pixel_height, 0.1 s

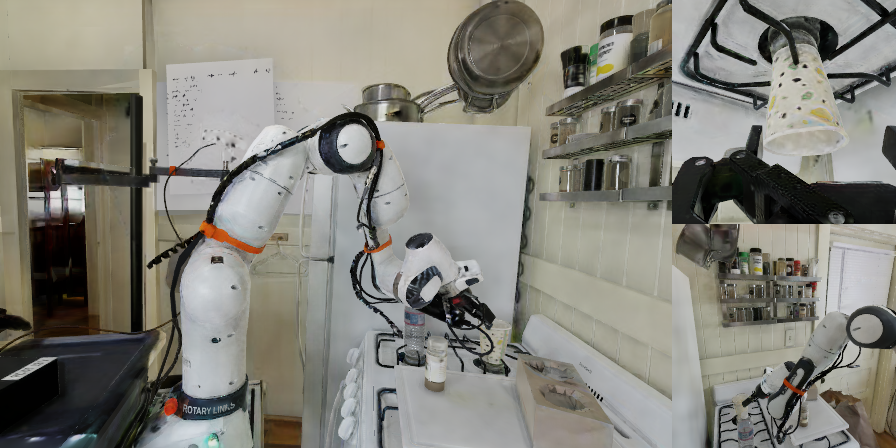R 417 333 919, 62 70 36, -49 -2 87, 86. Camera 456, 0 8 100, 100 -5 0

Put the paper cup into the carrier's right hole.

R478324118499499498501
